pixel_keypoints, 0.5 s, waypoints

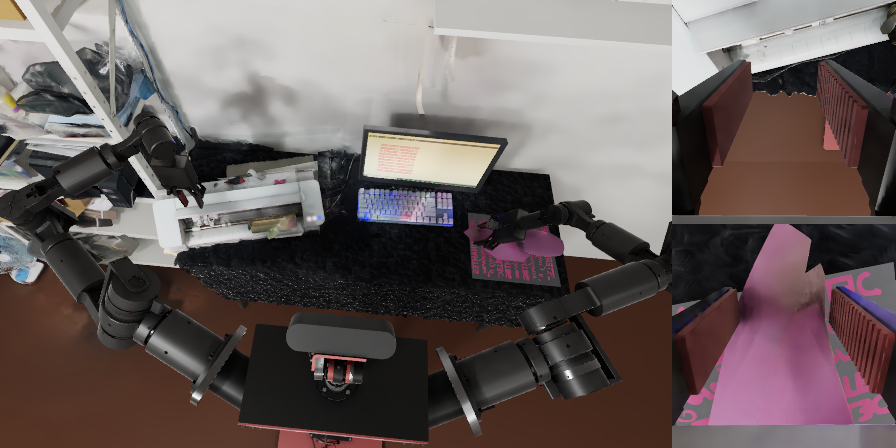R 510 39 1457, -25 18 95, 29 -92 25, 56. L -438 -65 1258, -2 46 89, 100 9 -3, 40. Camera 1352, 2 -46 -89

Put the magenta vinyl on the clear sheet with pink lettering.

R663510507639531507644506505 L346436500369470500348467500
